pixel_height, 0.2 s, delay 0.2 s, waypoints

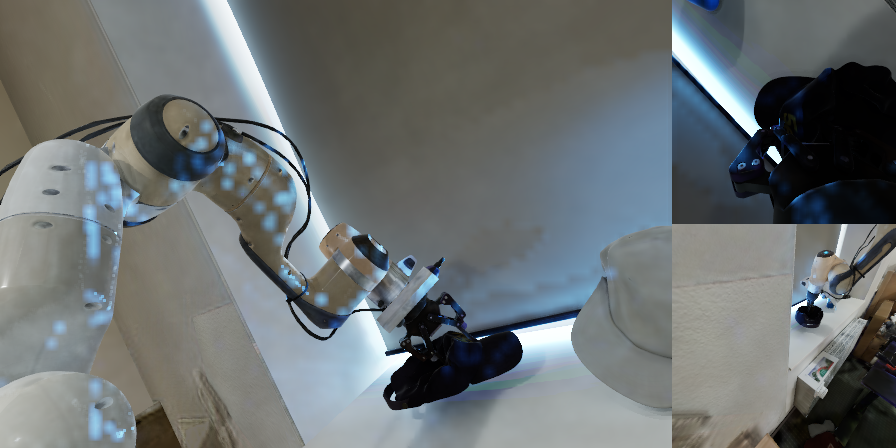R 121 305 885, 37 93 0, -93 37 4, 65. Camera 401, 2 -3 100, 90 44 0

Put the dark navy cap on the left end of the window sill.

R437353096498493498460
